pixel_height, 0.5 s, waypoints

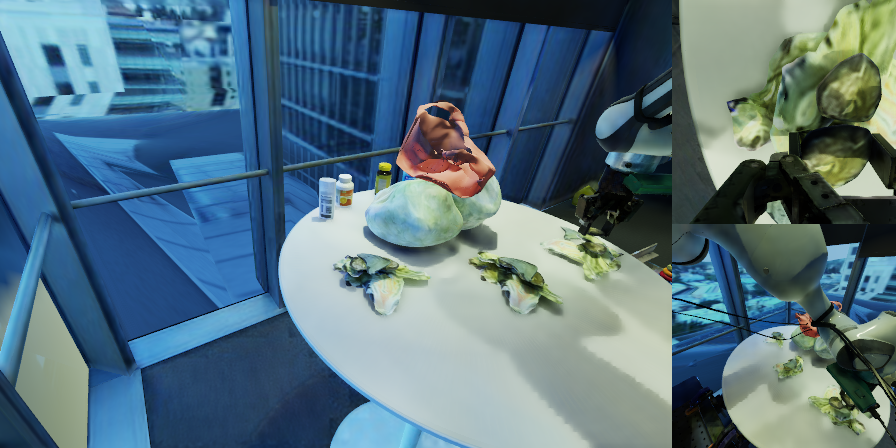R 664 379 703, -1 100 2, -100 -1 -2, 54. Camera 444, 2 48 88, 100 -5 0

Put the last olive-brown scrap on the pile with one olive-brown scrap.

R598234057498513499499
